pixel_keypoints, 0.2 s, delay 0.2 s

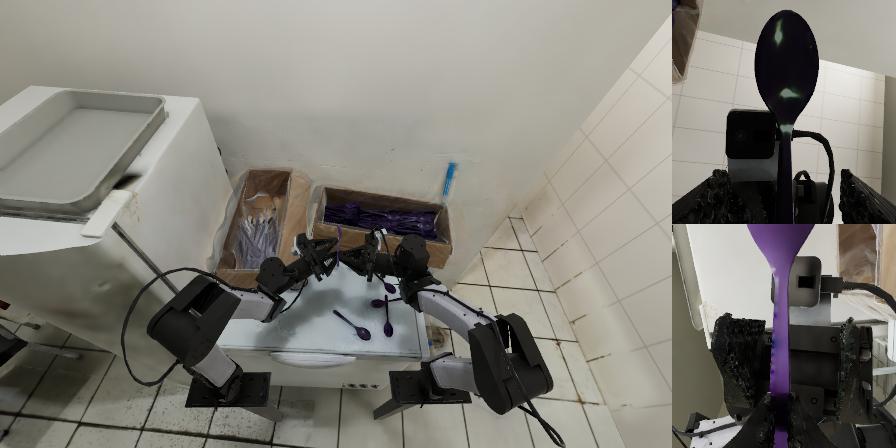R 15 87 748, -97 -15 17, 2 71 71, 9. L 1 66 771, 84 -50 21, -23 -69 -69, 55. Camera 940, 3 -62 -79

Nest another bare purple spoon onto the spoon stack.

R550560500506544504506551495 L463570500499532526501539476
